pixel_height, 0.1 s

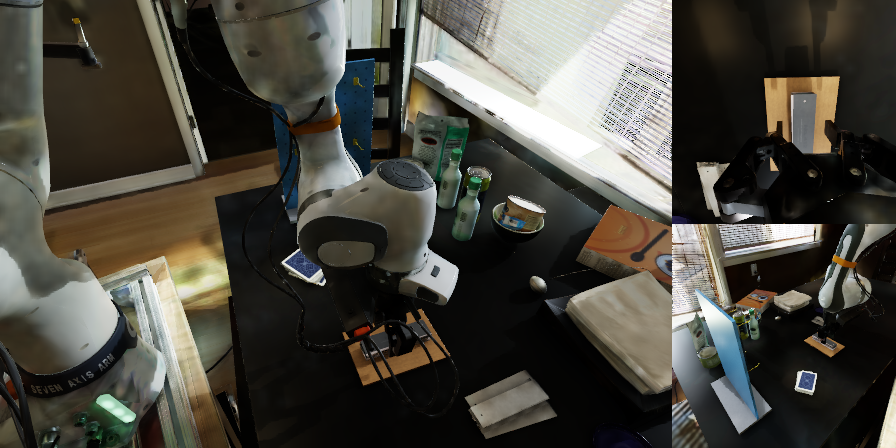R 77 585 372, 0 100 0, -31 0 95, 62. Camera 626, -2 65 76, 100 2 0

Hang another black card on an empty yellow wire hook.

R387336041500500500482
